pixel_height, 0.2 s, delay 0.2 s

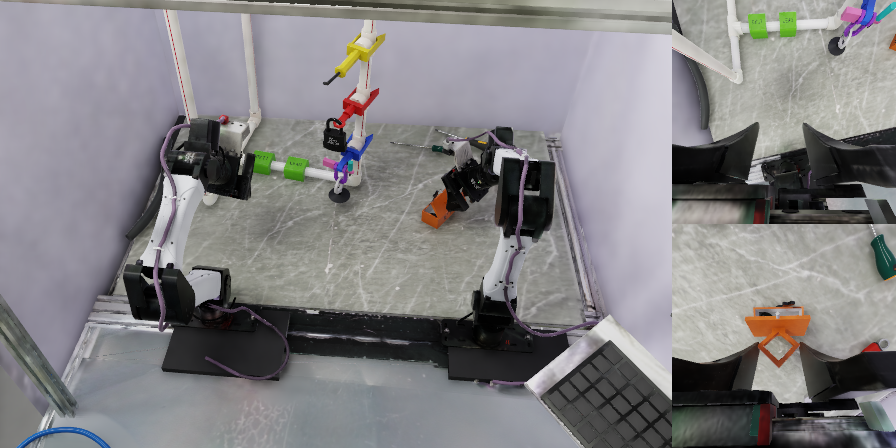R 297 1076 1071, -51 73 46, 66 -1 75, 64. L -237 933 966, 22 69 69, 95 1 -31, 69. Camera 1165, -1 74 68, 100 1 0

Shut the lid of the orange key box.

R452197089470501468459 L233188232500500500501
